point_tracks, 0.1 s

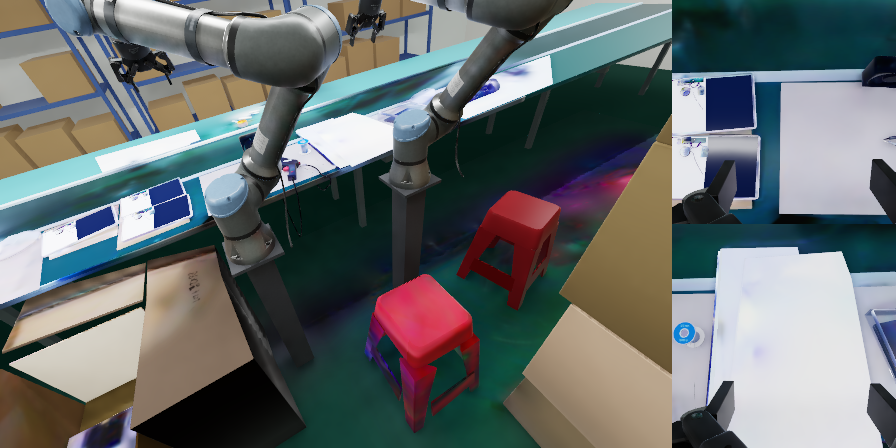R 99 -683 1089, -13 48 87, 89 -33 31, 87. L -551 -416 872, -11 40 91, 88 -39 28, 88. Camera 1364, -13 -75 -65
0: (369.2, 8.1, 0.985)
1: (349.6, 45.9, 1.072)
2: (374.0, 42.0, 1.106)
10: (133.9, 49.3, 0.763)
11: (173.0, 82.5, 0.887)
12: (135.6, 91.4, 0.857)

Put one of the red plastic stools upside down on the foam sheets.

0: (375.0, 27.2, 1.039)
1: (355.3, 62.3, 1.116)
2: (380.0, 62.3, 1.147)
